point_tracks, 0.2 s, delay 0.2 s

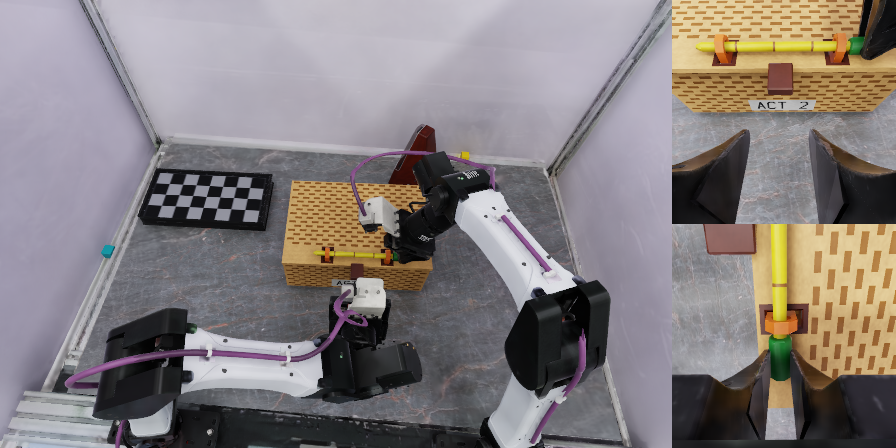R 132 62 832, -50 44 74, 5 -85 53, 18. L 39 146 775, 3 -66 75, 100 4 -1, 50. Camera 884, 2 -55 -83
0: (442.2, 229.3, 0.743)
1: (401.4, 263.0, 0.822)
2: (400.7, 246.5, 0.842)
10: (357.1, 359.3, 0.685)
11: (375.2, 302.3, 0.774)
12: (338.4, 300.6, 0.775)

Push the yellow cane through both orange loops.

0: (440.9, 227.8, 0.743)
1: (400.5, 258.3, 0.827)
2: (400.2, 249.7, 0.838)
10: (357.0, 359.3, 0.685)
11: (375.1, 302.3, 0.774)
12: (338.3, 300.6, 0.775)
